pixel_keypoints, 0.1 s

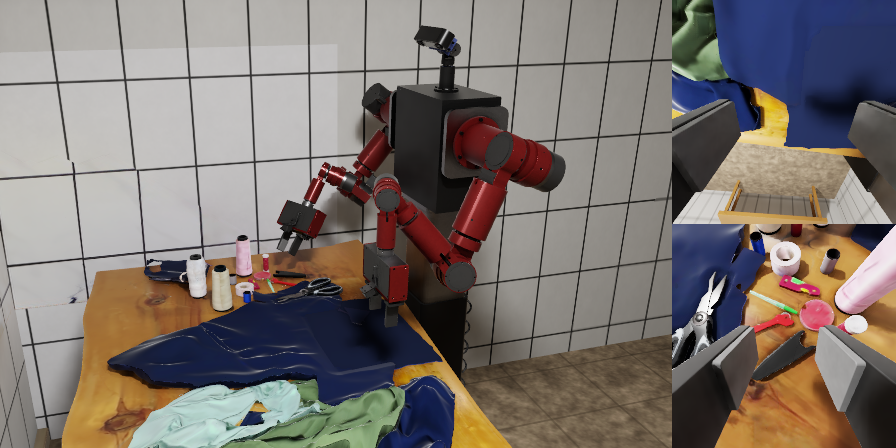R -153 78 2067, -42 90 -12, -70 -23 67, 44. L 109 204 1521, -1 94 34, -35 -32 88, 78. Camera 875, 0 -94 -34

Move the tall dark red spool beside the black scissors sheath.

R460479516448532520439525518
